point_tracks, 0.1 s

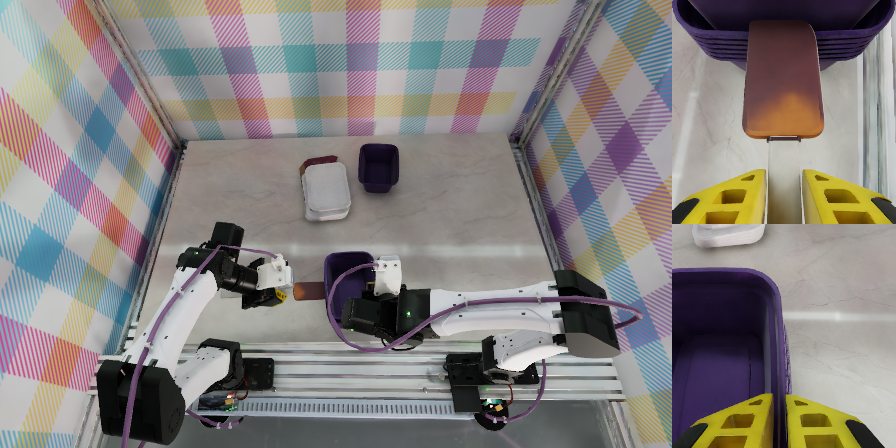R 94 143 851, -10 -26 96, 100 -4 9, 6. L -126 157 867, 65 35 68, 8 85 -51, 16. Camera 947, -4 -52 -85
0: (389.6, 312.4, 0.736)
1: (371.8, 286.9, 0.850)
2: (382.9, 286.3, 0.852)
10: (239.4, 279.0, 0.786)
11: (282.0, 299.2, 0.858)
12: (281.9, 284.5, 0.876)

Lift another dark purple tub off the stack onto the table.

0: (389.5, 312.1, 0.733)
1: (373.1, 286.6, 0.848)
2: (381.8, 286.0, 0.850)
10: (239.4, 279.0, 0.786)
11: (281.9, 295.9, 0.862)
12: (281.9, 287.7, 0.872)
